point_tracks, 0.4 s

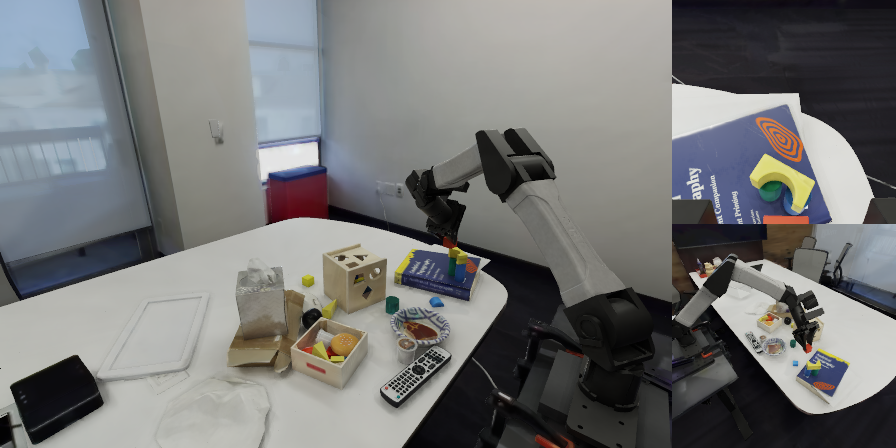R 328 48 1017, 62 38 69, 66 22 -71, 26. Camera 602, -2 -93 -36
0: (431.1, 225.2, 0.934)
1: (441.9, 238.6, 1.033)
2: (456.0, 242.6, 1.000)

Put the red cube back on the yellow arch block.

0: (432.6, 221.1, 0.928)
1: (444.8, 234.9, 1.024)
2: (455.6, 238.2, 0.999)
